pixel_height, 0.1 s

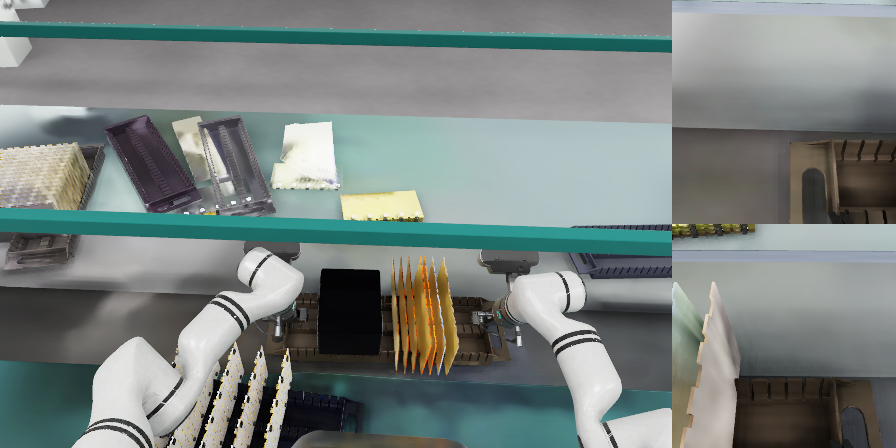R 305 833 545, 0 90 44, 100 0 -1, 3. L -98 832 547, 0 93 37, 100 0 -1, 3. Camera 884, 0 71 70, 100 0 0

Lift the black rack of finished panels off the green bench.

R488322052500500500497 L290320054501500500497
